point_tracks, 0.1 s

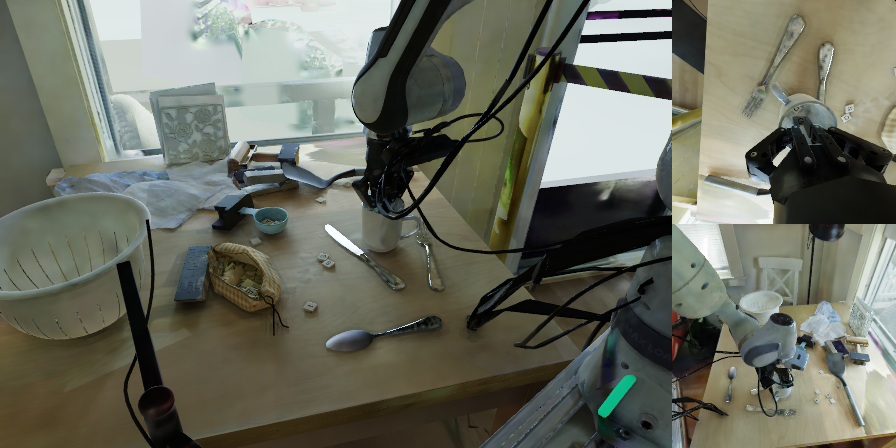R 90 -20 930, 0 85 53, -84 29 -46, 17. Camera 558, 0 -84 -54
0: (385.1, 158.0, 0.867)
1: (389.1, 211.4, 0.939)
2: (374.2, 216.7, 0.922)

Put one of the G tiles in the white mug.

0: (385.0, 160.9, 0.867)
1: (385.2, 215.0, 0.936)
2: (377.3, 217.9, 0.927)
